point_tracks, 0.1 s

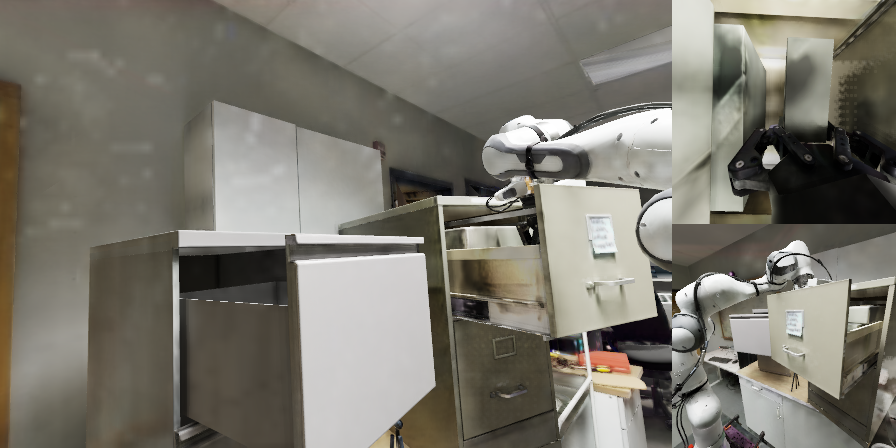R 535 84 794, 29 96 0, 39 -12 -91, 62. Camera 620, -5 -99 10
0: (541.9, 211.3, 0.794)
1: (540.3, 259.0, 0.831)
2: (574.3, 258.1, 0.756)

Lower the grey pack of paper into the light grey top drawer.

0: (543.0, 213.3, 0.790)
1: (549.6, 260.7, 0.810)
2: (566.7, 260.5, 0.772)
